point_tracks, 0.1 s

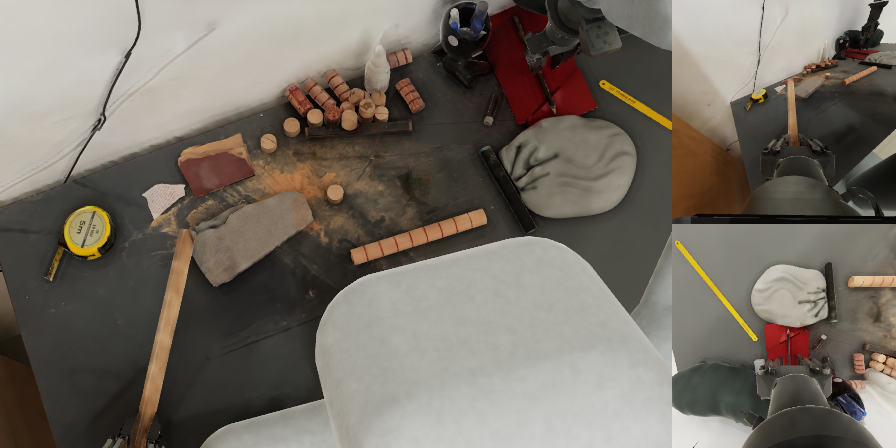R 305 -230 1432, -2 23 97, -95 31 -9, 31. L -251 254 1293, 7 -56 83, 98 20 5, 23. Camera 1365, 0 -27 -96
0: (563.1, 33.1, 1.315)
1: (559.3, 62.6, 1.434)
2: (527.3, 72.7, 1.430)
10: (124.0, 485.8, 1.194)
11: (162.8, 418.2, 1.294)
12: (130.7, 412.1, 1.292)

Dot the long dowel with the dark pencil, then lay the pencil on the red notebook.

0: (560.4, 39.5, 1.335)
1: (558.0, 69.3, 1.454)
2: (526.9, 79.2, 1.450)
10: (169.5, 469.1, 1.202)
11: (202.2, 396.3, 1.293)
12: (188.1, 391.1, 1.290)
